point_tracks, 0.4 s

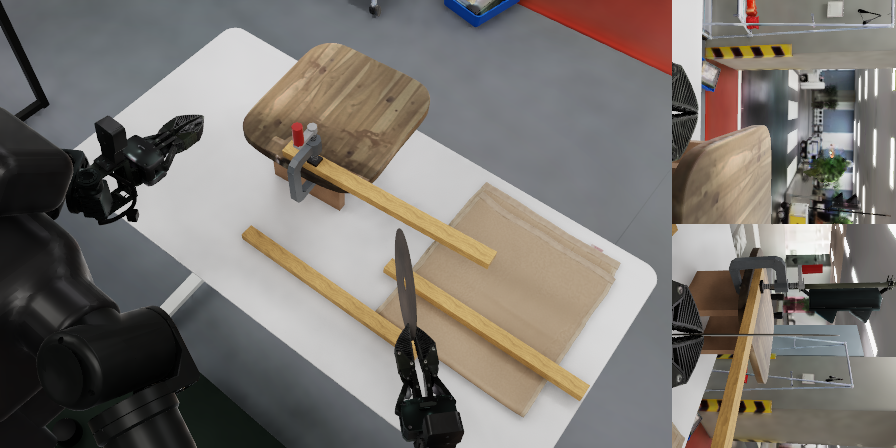R 118 170 1122, -12 -83 54, 99 -11 6, 2. L -265 -199 1375, 63 -59 50, 77 52 -36, 0. Camera 1270, -1 -54 -84
0: (425.1, 405.3, 1.058)
1: (403.8, 332.3, 1.122)
2: (417.6, 330.7, 1.123)
10: (151.5, 154.8, 1.315)
11: (202.5, 123.7, 1.371)
12: (195.2, 118.8, 1.378)

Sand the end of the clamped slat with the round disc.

0: (386.2, 352.5, 1.074)
1: (350.2, 288.8, 1.132)
2: (361.8, 284.7, 1.136)
10: (134.8, 172.9, 1.389)
11: (183.3, 138.8, 1.434)
12: (176.6, 133.9, 1.441)
